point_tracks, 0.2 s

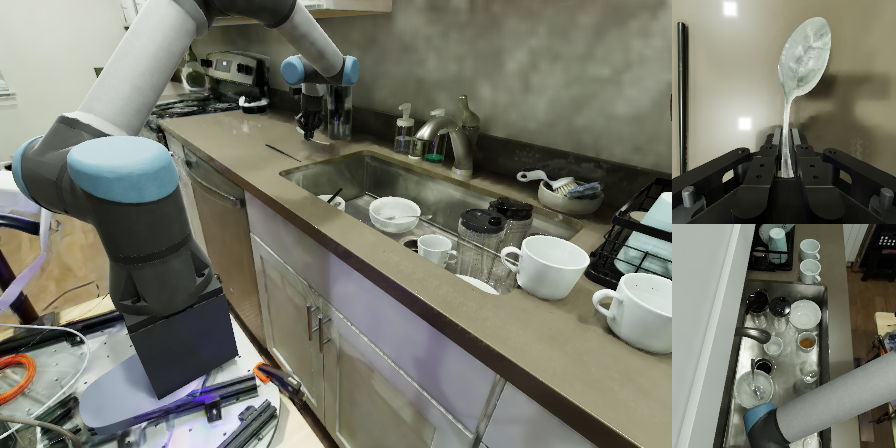R -100 -330 1202, -14 76 64, 77 -32 55, 8. Camera 362, 0 -87 -50
0: (311.8, 102.8, 1.126)
1: (305.8, 135.7, 1.194)
2: (311.9, 134.5, 1.210)

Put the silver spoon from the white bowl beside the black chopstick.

0: (312.3, 108.6, 1.135)
1: (307.1, 140.7, 1.206)
2: (311.5, 139.8, 1.217)
